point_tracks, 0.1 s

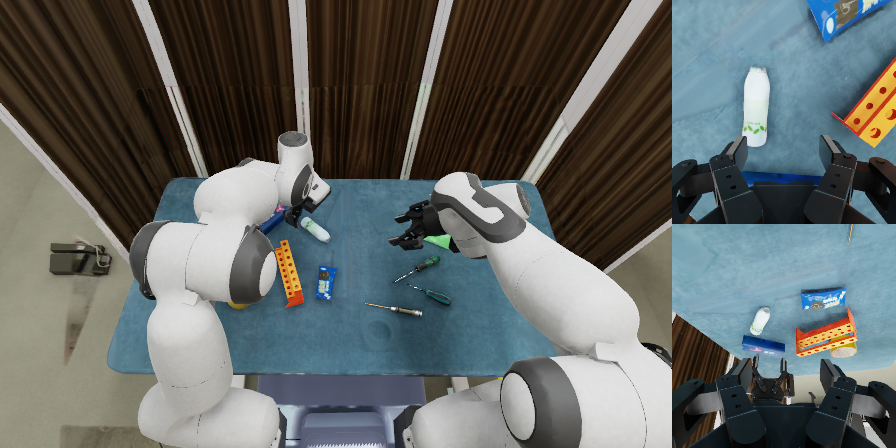R 160 16 1017, -66 20 72, -33 79 -52, 62. L -102 -24 1206, 0 55 83, -59 67 -45, 65. Camera 1133, 1 -55 -84
0: (436.0, 220.7, 0.930)
1: (400.8, 217.9, 1.038)
2: (393.2, 242.9, 0.995)
10: (300.2, 192.4, 1.106)
11: (294.5, 225.6, 1.187)
12: (311.7, 207.5, 1.225)

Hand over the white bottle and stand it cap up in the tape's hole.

0: (435.3, 220.1, 0.936)
1: (400.1, 217.1, 1.043)
2: (392.5, 242.0, 1.001)
10: (304.7, 189.4, 1.132)
11: (297.8, 221.4, 1.214)
12: (315.8, 204.7, 1.250)
